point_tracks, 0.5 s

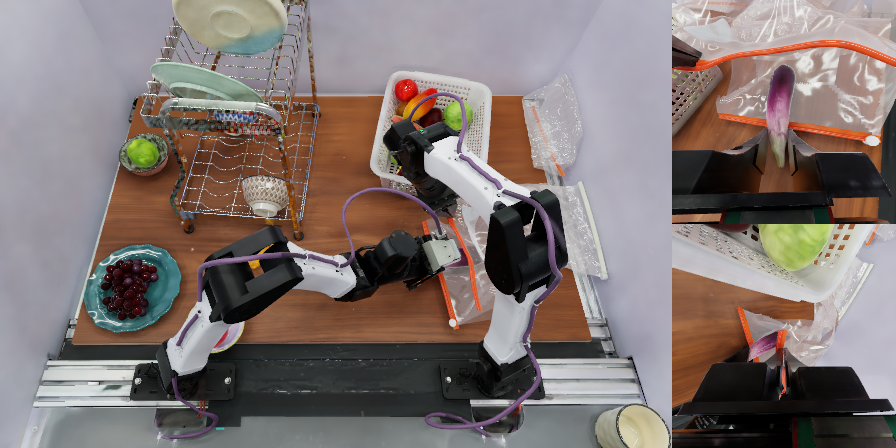R 242 -27 965, 46 23 86, 85 -39 -35, 2. L 211 88 999, 83 -11 55, 33 89 -32, 26. Camera 954, 1 -49 -87
0: (434.7, 194.9, 0.863)
1: (445.4, 213.2, 0.969)
2: (455.0, 209.2, 0.962)
10: (390.4, 273.2, 0.933)
11: (436.3, 273.7, 0.991)
12: (427.9, 254.5, 1.006)

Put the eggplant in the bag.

0: (434.1, 195.1, 0.863)
1: (443.6, 213.9, 0.970)
2: (452.5, 210.3, 0.963)
10: (393.3, 272.7, 0.937)
11: (437.4, 267.5, 0.998)
12: (433.7, 259.2, 1.004)
